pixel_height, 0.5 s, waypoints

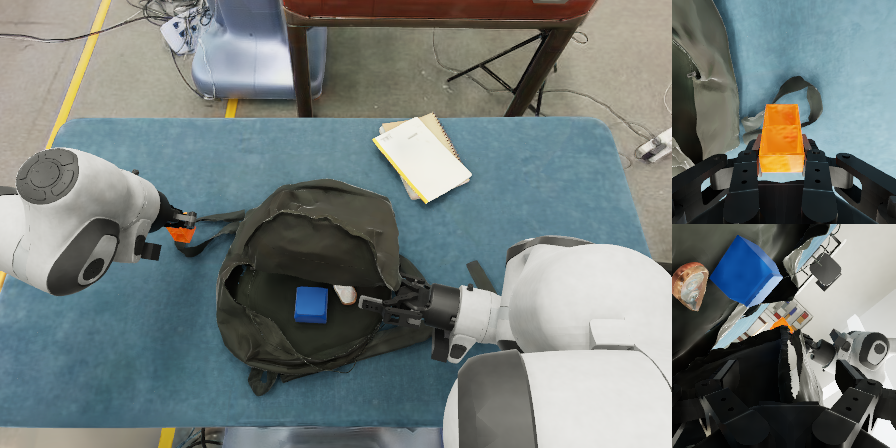R 51 719 181, -96 8 26, -23 -72 -65, 85. L -307 715 313, 6 97 25, -99 2 16, 29. Camera 861, -1 92 39, 100 1 0

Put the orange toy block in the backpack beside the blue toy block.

R368289141500500500501 L172278150488502505471
